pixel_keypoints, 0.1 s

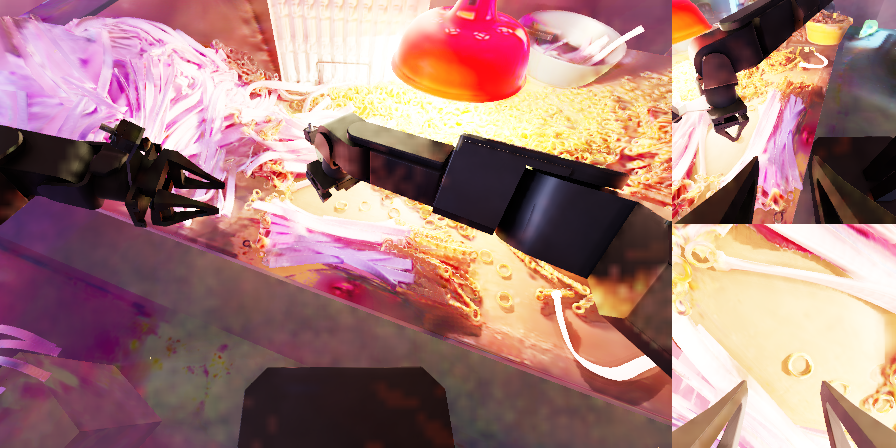R -4 -69 640, -8 44 90, 83 -47 30, 55. L -177 -39 430, 94 16 29, 0 87 -50, 41. Base. Camera 577, 0 -50 -86

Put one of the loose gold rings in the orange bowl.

R504402513483467510514444512 L283434500374488497382432503
